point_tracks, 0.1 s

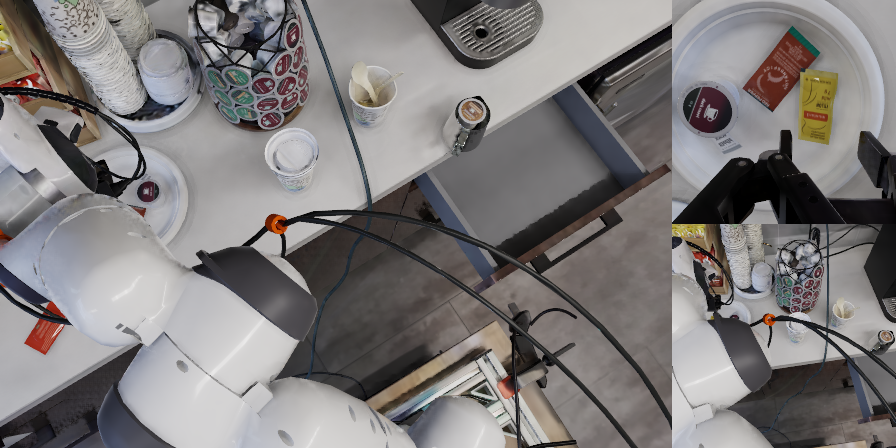R -435 -39 1044, 0 27 96, -89 45 -13, 53. Camera 1086, 0 -26 -96
0: (58.8, 178.1, 0.928)
1: (108.6, 192.6, 1.048)
2: (70.0, 210.8, 1.039)

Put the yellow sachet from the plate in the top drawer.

0: (54.9, 172.5, 0.933)
1: (105.3, 186.7, 1.053)
2: (66.9, 205.4, 1.045)
